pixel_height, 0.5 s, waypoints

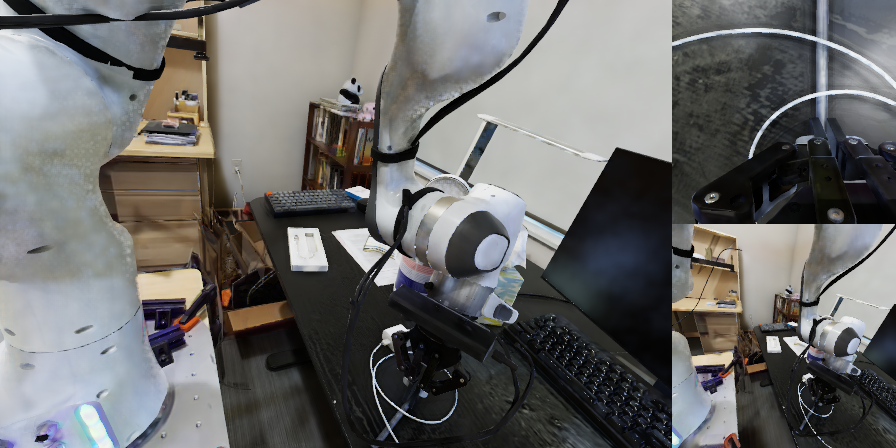R 182 456 352, -21 94 -25, -75 1 66, 8. Camera 472, 6 43 90, 99 -13 0

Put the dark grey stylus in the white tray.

R426379054518560471493
